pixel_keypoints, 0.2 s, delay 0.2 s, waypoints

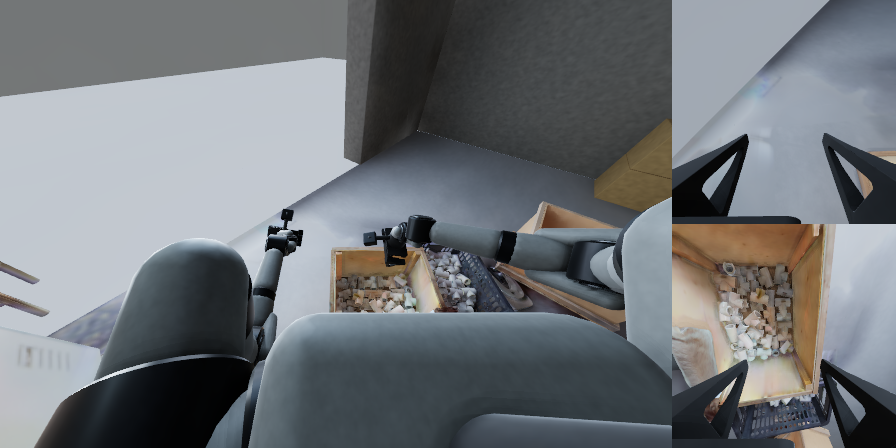R 191 109 697, -9 58 81, 5 -81 58, 89. L -210 42 814, -11 -10 99, 98 16 13, 89. Base. Camera 937, 0 -69 -72

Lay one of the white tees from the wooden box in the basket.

R561527530552571529549531525 L448528527 B500500500
